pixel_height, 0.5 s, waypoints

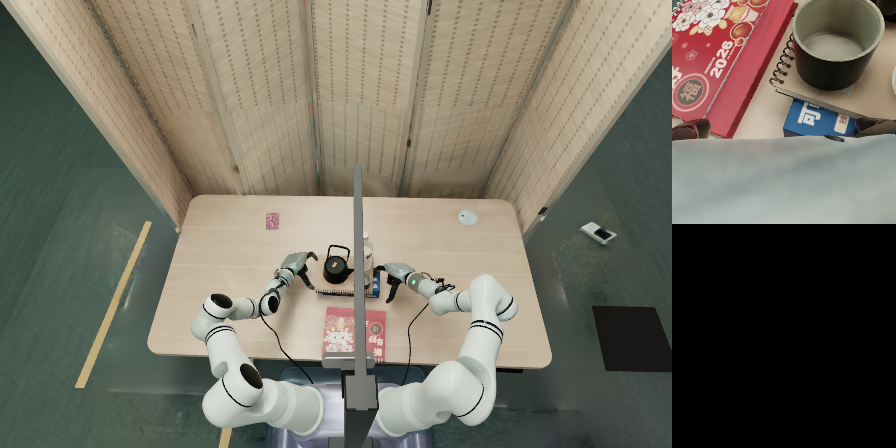R 141 1280 588, -63 71 -30, -30 13 94, 104, tips -17 62 144, -22 154 144, -29 68 88, -42 76 74, -56 79 64. L -101 1294 652, 59 81 -7, 7 4 100, 105, tips -12 63 143, -2 158 145, 13 72 90, 29 80 81, 45 84 69. Camera 1348, -1 83 56, 100 2 0

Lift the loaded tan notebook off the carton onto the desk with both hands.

R379287076501498503500 L318274062500503498500
